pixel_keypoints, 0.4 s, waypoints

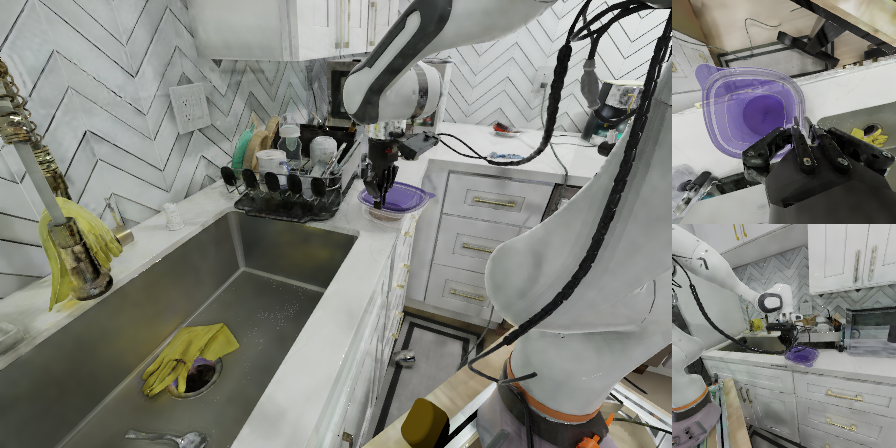R 110 -53 793, 0 87 50, -59 41 -70, 15. Camera 425, 0 -86 -51

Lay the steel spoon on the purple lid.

R547394491549458499538469486
